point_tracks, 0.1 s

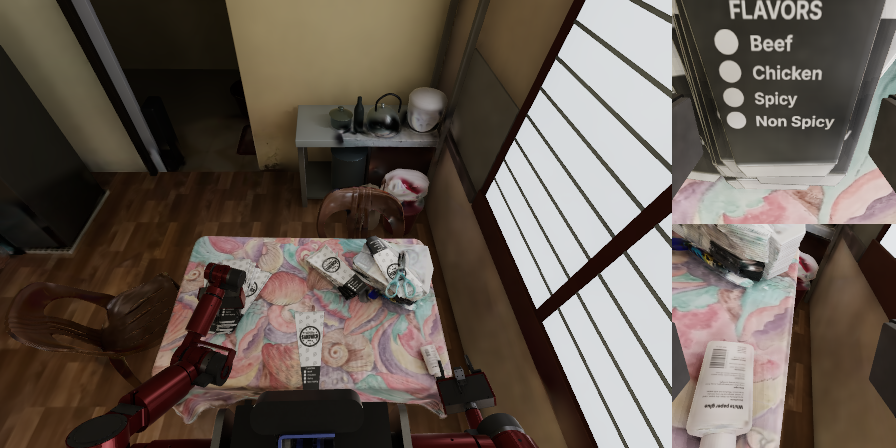R 386 457 1088, -1 -48 88, 96 -25 -13, 78. L -414 336 1277, -4 67 75, 100 -2 8, 73. Camera 1258, 2 -64 -76
0: (466.8, 398.0, 0.983)
1: (439.0, 366.4, 1.095)
2: (469.0, 360.5, 1.082)
10: (221.5, 295.7, 1.187)
11: (240.5, 310.9, 1.280)
12: (215.8, 311.9, 1.273)

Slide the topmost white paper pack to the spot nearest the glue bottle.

0: (466.8, 398.0, 0.983)
1: (439.0, 366.4, 1.095)
2: (468.9, 360.5, 1.082)
10: (220.2, 295.2, 1.188)
11: (239.2, 310.4, 1.281)
12: (214.8, 311.5, 1.274)
